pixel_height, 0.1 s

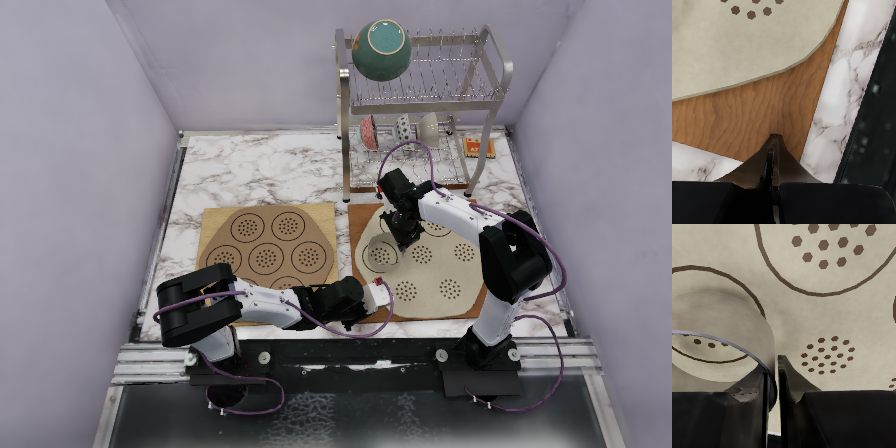R 175 910 456, -5 98 19, 89 -4 45, 5. L 74 942 279, 73 65 24, 31 0 -95, 0. Camera 972, 0 87 50, 100 0 0

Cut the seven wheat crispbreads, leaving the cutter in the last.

R419238082503500499495 L358317009497500510500
